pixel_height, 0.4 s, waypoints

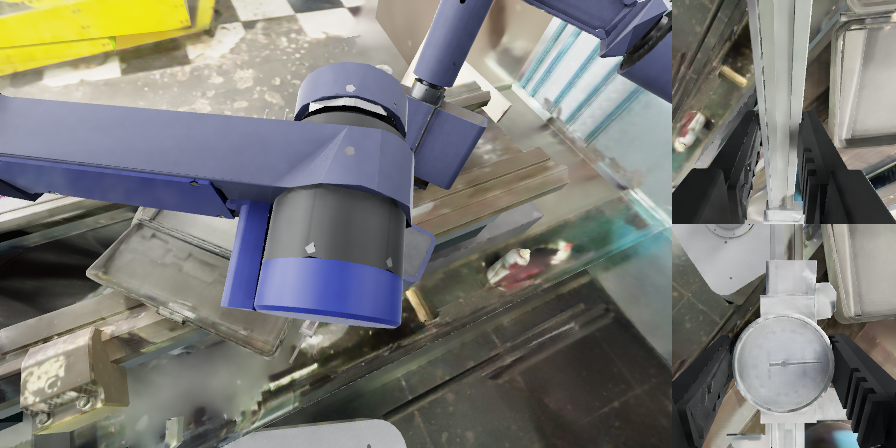R 88 371 261, -20 92 -33, -89 -3 45, 39. L 38 379 169, 9 98 19, -89 -1 46, 14. Base. Head -6 60. Camera 491, 6 86 51, 100 -7 0

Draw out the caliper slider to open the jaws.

R374212120500500500494 L346260113500500500486 E500500
